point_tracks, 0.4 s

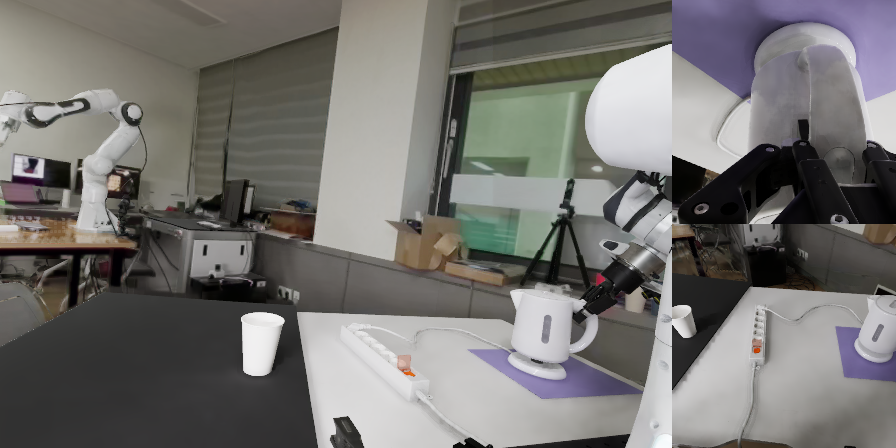R 619 236 910, -60 76 26, -38 1 -92, 26. Camera 364, 12 -99 -5
0: (615.6, 282.9, 0.879)
1: (575.7, 314.2, 0.931)
2: (580.1, 318.7, 0.888)

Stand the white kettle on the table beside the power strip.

0: (616.9, 275.1, 0.876)
1: (577.6, 307.7, 0.916)
2: (579.4, 309.4, 0.897)
